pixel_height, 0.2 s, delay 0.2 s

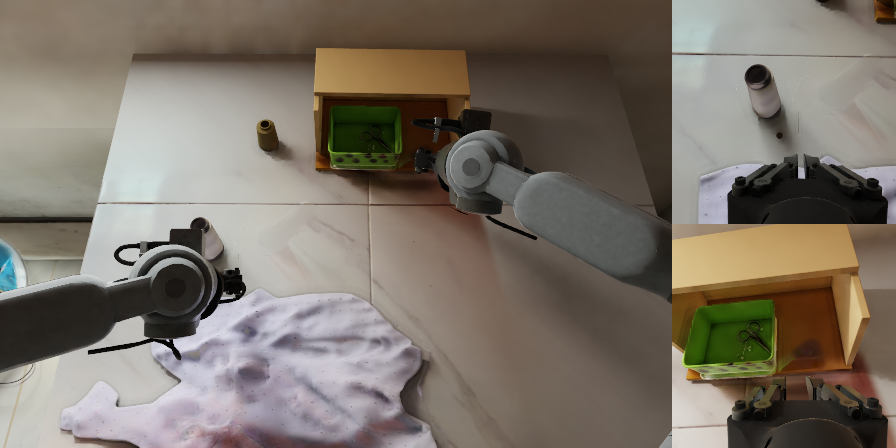R 168 811 537, -9 81 58, 99 13 -2, 25. L -188 831 311, -1 91 41, 100 0 3, 9. Camera 936, 0 89 45, 100 0 0

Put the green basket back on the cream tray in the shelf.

done
